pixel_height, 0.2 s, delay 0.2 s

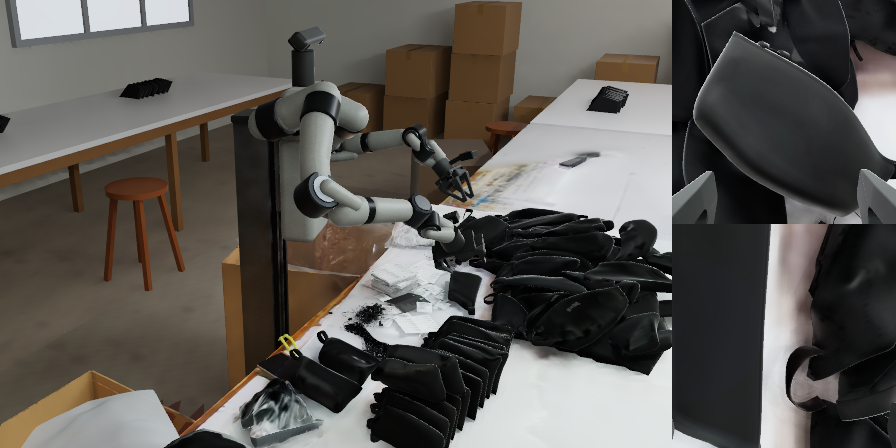R 342 741 1728, 47 79 40, 88 -42 -22, 89. L 395 664 2064, 61 68 -41, -50 -7 -86, 58. Base. Camera 861, 0 34 94, 100 0 0

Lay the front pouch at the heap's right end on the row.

R478268129493494516501 L467196197500500500501 B500500500
